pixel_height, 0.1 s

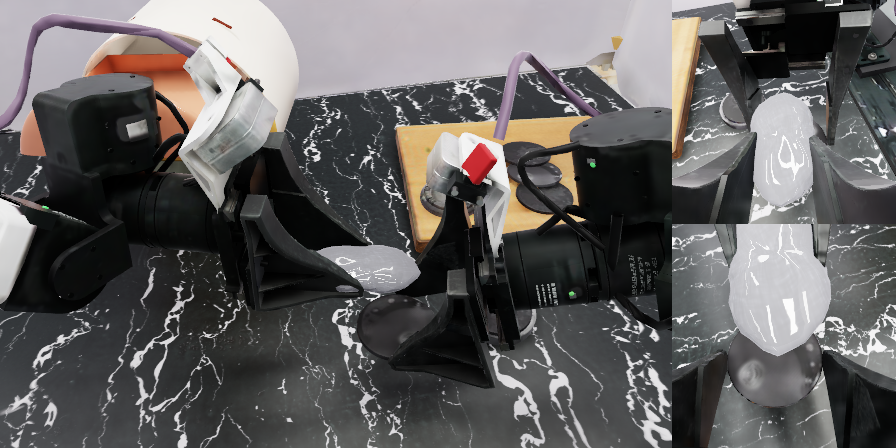R 39 336 244, -94 31 14, 17 5 98, 69. L -6 276 256, 99 8 -12, -12 4 -99, 36. Camera 433, -4 68 73, 100 6 0

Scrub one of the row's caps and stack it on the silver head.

R400298110505502504486 L355290114494500505488
